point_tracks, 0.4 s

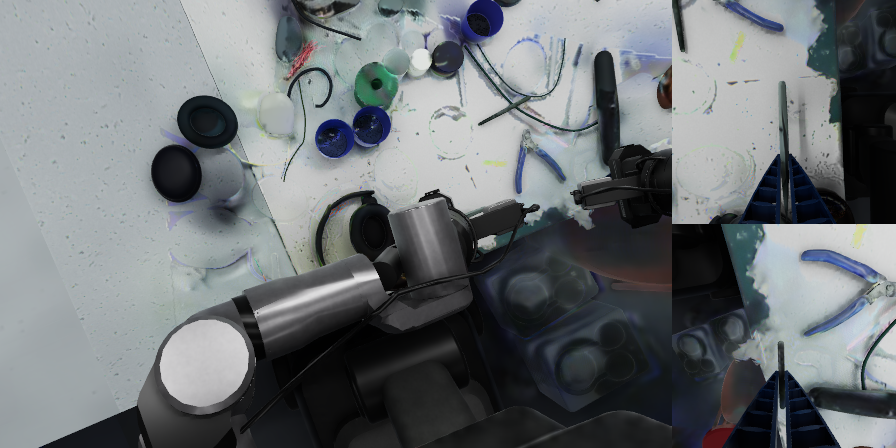R 452 -58 808, -7 3 100, -22 -98 1, 5. L 179 3 789, 29 -15 94, 36 93 4, 7. Camera 843, 7 1 -100
0: (654.8, 181.3, 0.689)
1: (604.1, 196.9, 0.808)
2: (600.7, 182.3, 0.809)
10: (437.5, 238.8, 0.675)
11: (446.9, 233.2, 0.789)
12: (441.2, 218.0, 0.788)

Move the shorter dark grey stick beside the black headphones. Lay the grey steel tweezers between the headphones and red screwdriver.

0: (646.1, 186.0, 0.611)
1: (591.9, 203.5, 0.730)
2: (586.3, 191.7, 0.731)
10: (420.3, 246.1, 0.583)
11: (424.7, 242.4, 0.700)
12: (423.0, 228.9, 0.699)
